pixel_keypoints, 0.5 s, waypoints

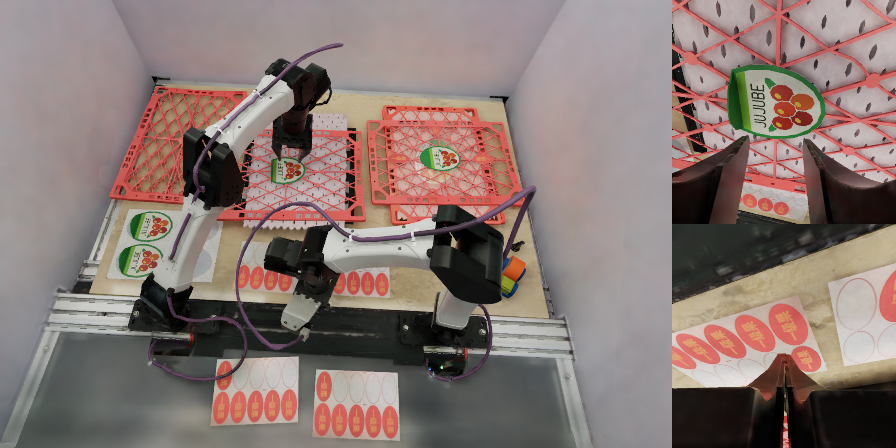R -27 130 849, -3 46 89, -93 -35 15, 0. L -120 -177 947, -19 27 94, 98 5 18, 44. Camera 867, 2 -46 -89

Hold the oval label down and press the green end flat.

R488556500492587500485582500 L456378541463413535442409536
